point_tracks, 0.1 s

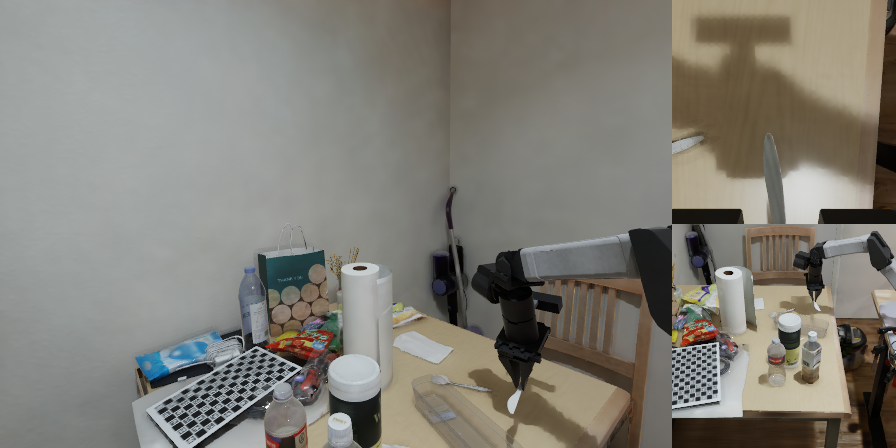R 364 315 645, 33 88 34, 66 5 -75, 9. Camera 518, -4 -99 -14
0: (511.1, 337.2, 0.603)
1: (512.0, 380.4, 0.655)
2: (527.6, 386.4, 0.634)

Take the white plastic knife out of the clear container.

0: (514.8, 334.8, 0.620)
1: (524.5, 380.5, 0.659)
2: (534.2, 385.6, 0.641)
